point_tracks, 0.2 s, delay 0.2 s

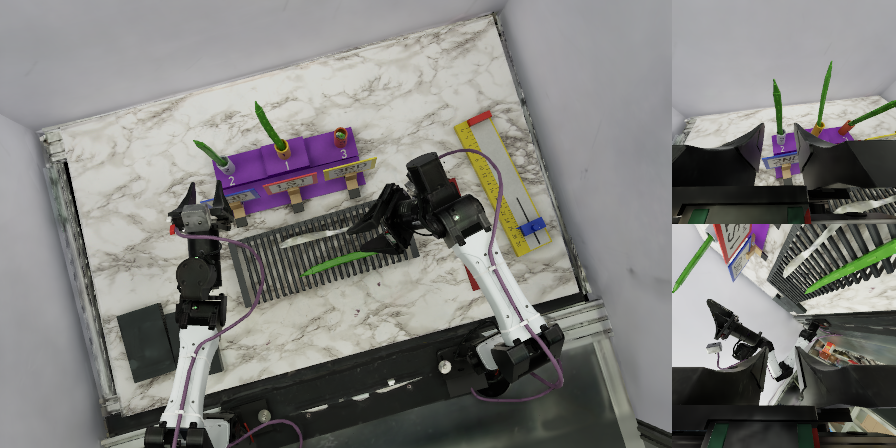R 50 24 1090, -73 14 67, 57 68 47, 44. L -251 -71 1090, -8 -99 10, 99 -9 -5, 45. Camera 1342, 0 -11 -99
0: (412.7, 227.8, 1.010)
1: (352.6, 225.4, 1.075)
2: (370.8, 247.5, 1.105)
10: (209.5, 249.0, 1.078)
11: (222.3, 185.4, 1.089)
12: (189.3, 188.5, 1.092)

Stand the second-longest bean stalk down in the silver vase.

0: (412.8, 227.9, 1.010)
1: (352.7, 225.4, 1.075)
2: (370.9, 247.5, 1.105)
10: (209.8, 262.4, 1.065)
11: (222.0, 197.9, 1.078)
12: (188.1, 201.7, 1.081)
